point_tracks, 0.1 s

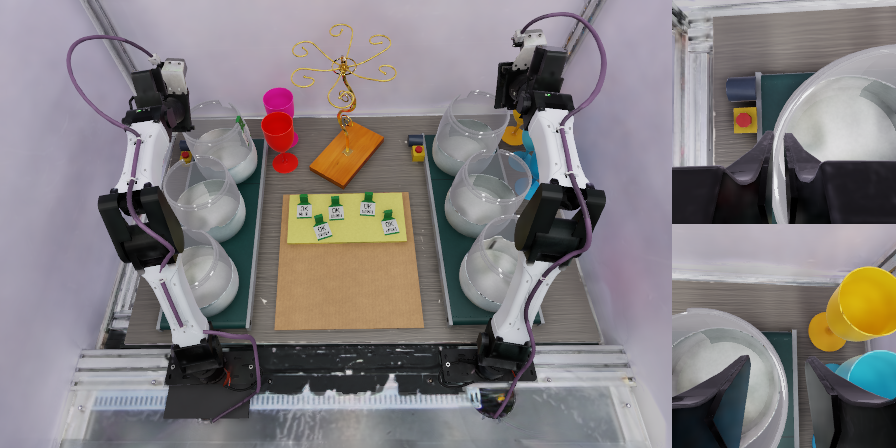R 414 -315 981, 5 -53 84, 99 -6 -10, 42. L -378 -263 1028, -3 -40 91, 100 4 5, 7. Camera 955, -2 -49 -87
0: (525.0, 107.7, 0.880)
1: (494.7, 94.4, 0.985)
2: (521.3, 91.9, 0.978)
10: (169.6, 128.7, 0.919)
11: (191.5, 119.9, 1.029)
12: (180.7, 119.3, 1.028)

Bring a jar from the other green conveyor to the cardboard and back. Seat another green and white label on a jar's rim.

0: (524.6, 107.2, 0.879)
1: (494.3, 93.8, 0.983)
2: (520.5, 91.3, 0.977)
10: (167.4, 128.8, 0.921)
11: (186.2, 117.6, 1.029)
12: (178.0, 117.1, 1.027)
